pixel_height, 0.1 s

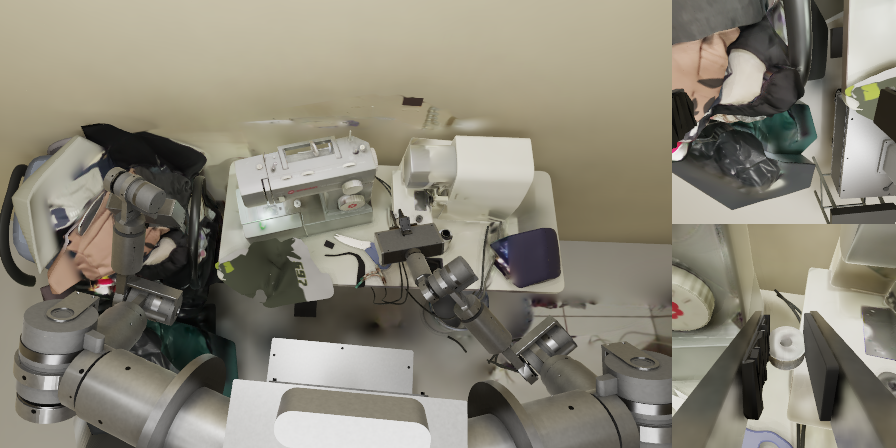R 183 1271 495, -16 51 85, 98 1 18, 18. L -458 1252 452, 2 100 1, 99 -2 -14, 96. Camera 1458, 1 94 35, 100 -1 0

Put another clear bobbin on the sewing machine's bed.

R373216174498493503496
